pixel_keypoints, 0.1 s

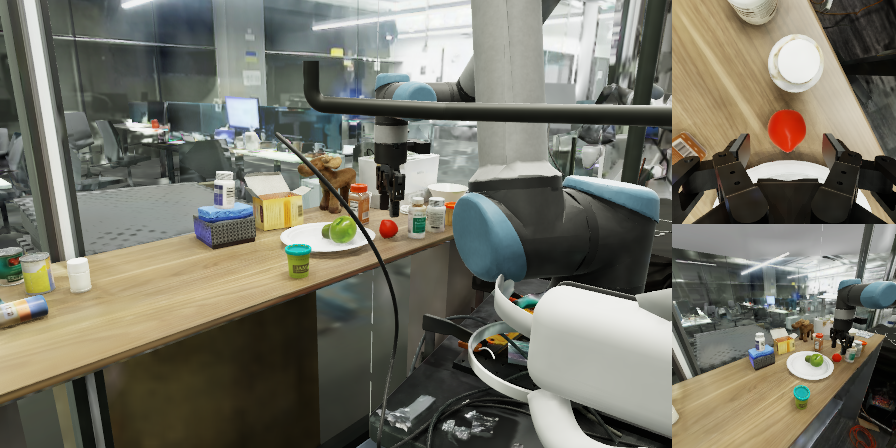R 126 -38 1127, 0 96 27, 23 26 -94, 64. Camera 343, 0 -96 -27

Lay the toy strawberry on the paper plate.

R554405502547474498558486504
